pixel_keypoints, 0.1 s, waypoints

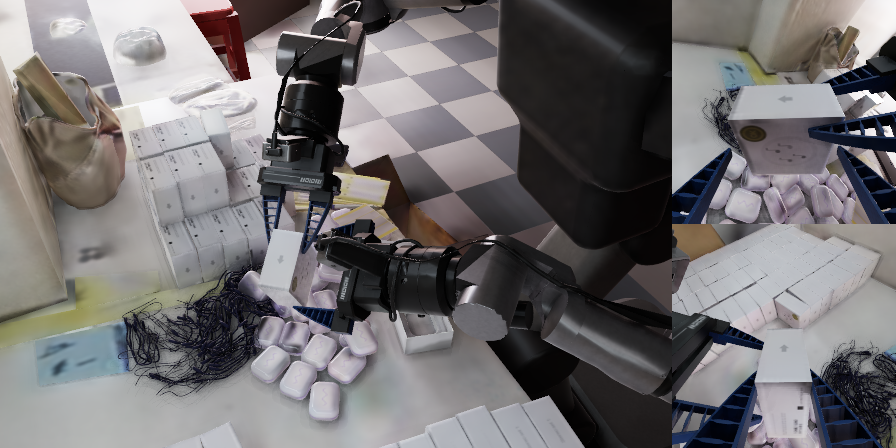R -68 27 893, -16 98 -12, -95 -13 27, 45. L -36 73 898, -83 0 55, 22 -92 33, 101. Camera 871, 0 -75 -67

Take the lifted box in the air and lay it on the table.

R468407500473531501435522499 L541579504480516504460632504
